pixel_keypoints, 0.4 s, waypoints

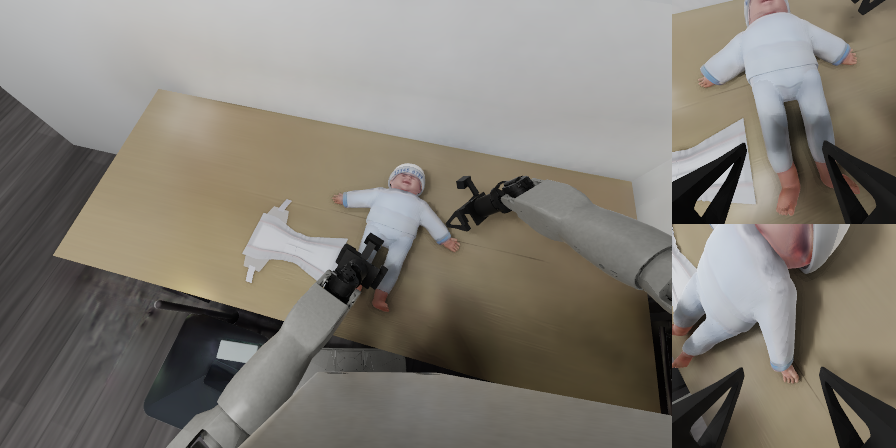R 383 -21 940, -43 29 86, 73 -44 51, 89. L 91 104 870, 38 -18 91, 82 53 -24, 89. Base. Head 0 66. Camera 976, 0 -40 -92

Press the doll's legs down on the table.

R653471499610503497630478502 L523579505 B500500500
